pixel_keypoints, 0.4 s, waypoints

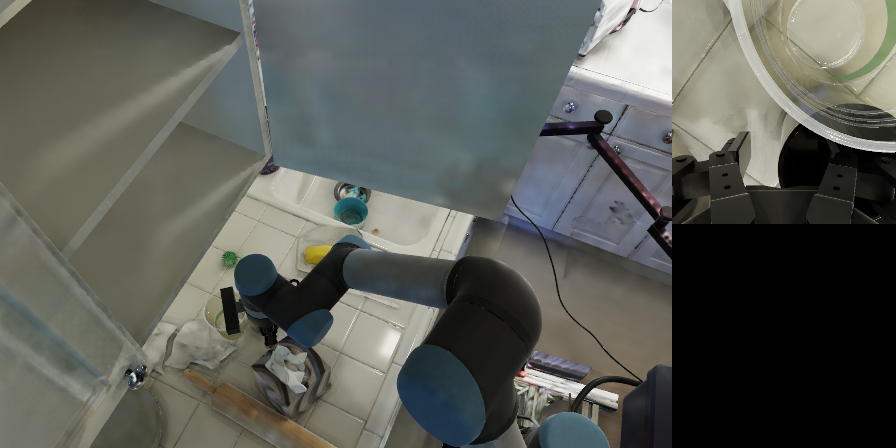R -147 229 1302, -1 49 87, -23 -85 48, 48. Camera 1263, 0 -53 -85

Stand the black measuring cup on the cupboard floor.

R428625500436663508433645493
